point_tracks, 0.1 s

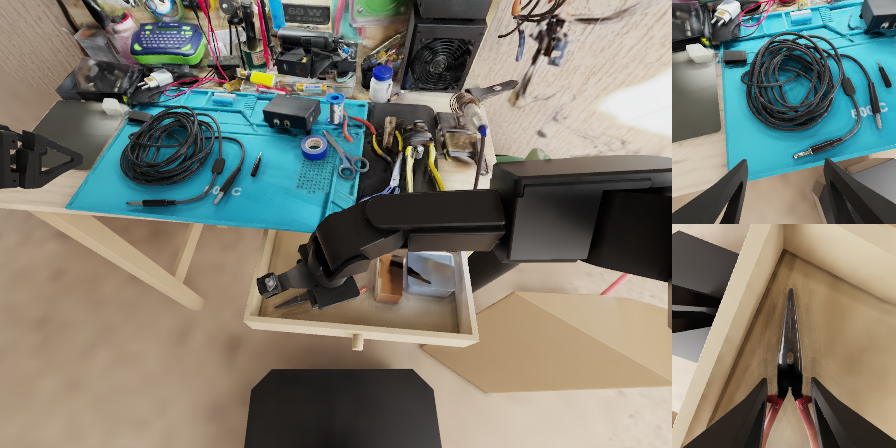R -34 118 516, -27 56 79, -37 -81 45, 34. L -398 -99 424, 20 -19 96, 95 26 -14, 59. Base. Camera 464, 0 -50 -87
0: (334.2, 260.4, 0.422)
1: (321.6, 307.0, 0.504)
2: (310.9, 278.2, 0.529)
10: (-72.8, 149.4, 0.308)
11: (78.4, 160.4, 0.418)
12: (32.6, 147.6, 0.430)
base: (0.000, 0.000, 0.000)

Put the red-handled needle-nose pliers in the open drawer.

0: (334.1, 263.7, 0.436)
1: (319.1, 299.6, 0.526)
2: (315.4, 289.3, 0.536)
10: (-72.9, 149.5, 0.308)
11: (78.5, 160.5, 0.418)
12: (32.5, 147.5, 0.429)
